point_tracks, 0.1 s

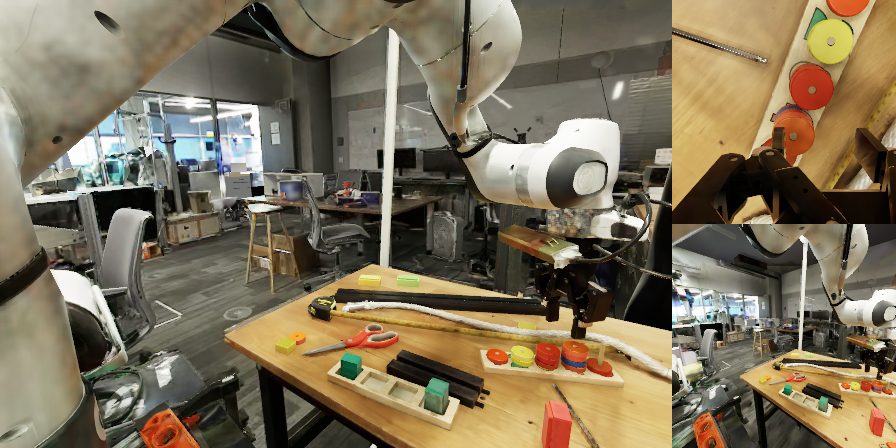R 402 178 585, 3 98 21, -12 -21 97, 50. Camera 395, -3 -98 -21
0: (572.4, 260.1, 0.560)
1: (581.2, 335.7, 0.551)
2: (549.4, 315.5, 0.619)

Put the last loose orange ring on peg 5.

0: (535.0, 254.7, 0.564)
1: (544.6, 329.3, 0.557)
2: (514.4, 310.5, 0.623)
